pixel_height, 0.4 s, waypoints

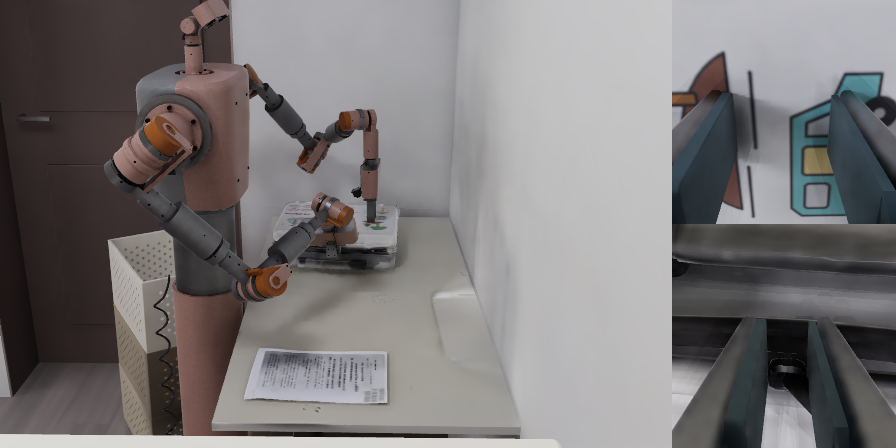R -1 807 2011, 14 70 70, -99 9 10, 12. L 104 755 2139, 2 100 0, 12 0 99, 30. Camera 879, 0 34 94, 100 0 0

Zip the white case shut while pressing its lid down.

R344249072499500499488 L371216123501501502501
